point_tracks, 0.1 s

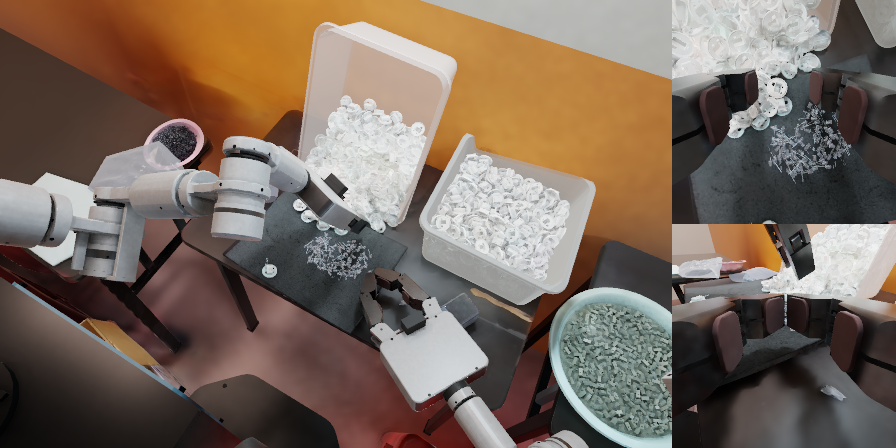R 77 109 959, -44 -61 66, 90 -36 26, 12. L 30 -28 1021, 33 15 93, 63 70 -34, 69. Camera 932, 0 -53 -85
0: (402.8, 318.1, 0.880)
1: (365.8, 278.6, 0.955)
2: (379.1, 272.7, 0.963)
10: (331.4, 201.0, 0.909)
11: (362.2, 225.4, 1.006)
12: (337.0, 198.2, 1.036)

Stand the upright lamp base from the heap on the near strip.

0: (402.8, 318.1, 0.880)
1: (365.9, 278.5, 0.955)
2: (379.0, 272.8, 0.963)
10: (333.3, 202.9, 0.919)
11: (363.5, 226.9, 1.016)
12: (338.3, 199.9, 1.046)
